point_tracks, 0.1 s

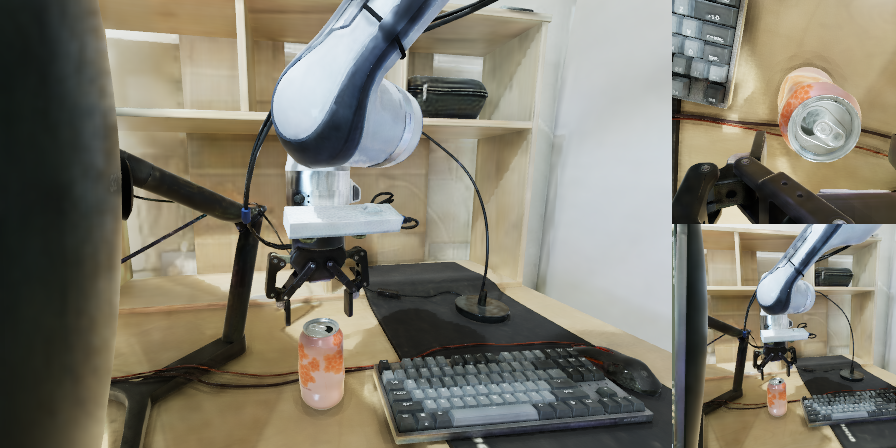R -25 142 441, 0 99 16, -95 5 -30, 88. Camera 340, 0 -99 -16
0: (318.3, 240.7, 0.422)
1: (352.9, 314.7, 0.458)
2: (282.2, 325.2, 0.425)

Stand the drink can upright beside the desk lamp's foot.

0: (321.6, 255.7, 0.420)
1: (356.4, 328.8, 0.455)
2: (285.6, 340.6, 0.423)
